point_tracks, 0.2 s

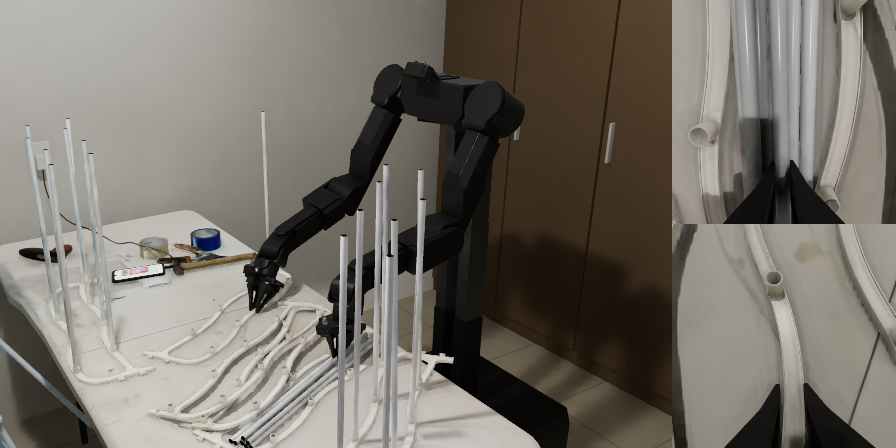R -229 237 1985, -30 92 -23, -87 -16 46, 18. L 4 324 1725, -14 98 15, -85 -19 50, 10. Camera 921, 0 -94 -34
0: (268.7, 268.1, 2.013)
1: (260.5, 309.5, 1.977)
2: (249.6, 306.6, 1.994)
10: (344.4, 309.2, 1.707)
11: (332.5, 354.3, 1.733)
12: (342.9, 357.9, 1.718)

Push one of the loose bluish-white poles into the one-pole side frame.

0: (268.7, 267.9, 2.013)
1: (264.0, 310.2, 1.971)
2: (246.2, 305.4, 1.999)
10: (344.5, 309.2, 1.707)
11: (334.3, 354.9, 1.731)
12: (341.2, 357.3, 1.721)
